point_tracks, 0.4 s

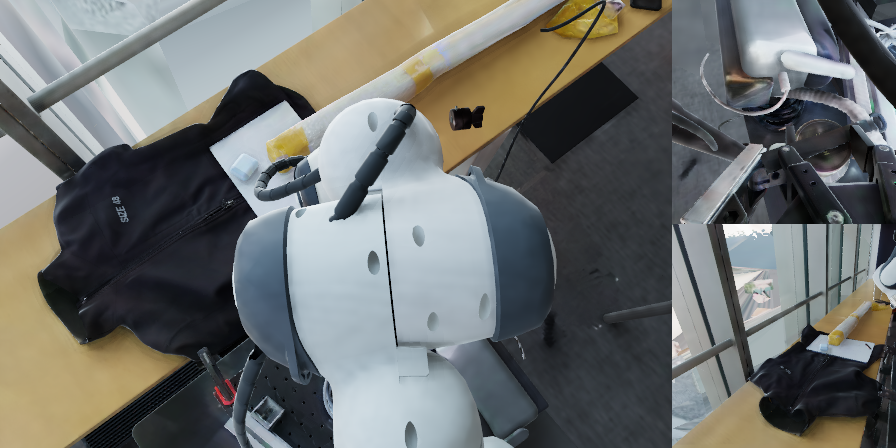R 138 121 961, 27 86 43, -93 34 -10, 48. Camera 1091, 0 -31 -95
0: (400.0, 234.4, 0.910)
1: (433.1, 286.5, 0.964)
2: (396.9, 300.4, 0.957)

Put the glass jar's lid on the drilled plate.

0: (393.0, 229.7, 0.931)
1: (411.8, 288.0, 0.979)
2: (396.5, 292.4, 0.977)
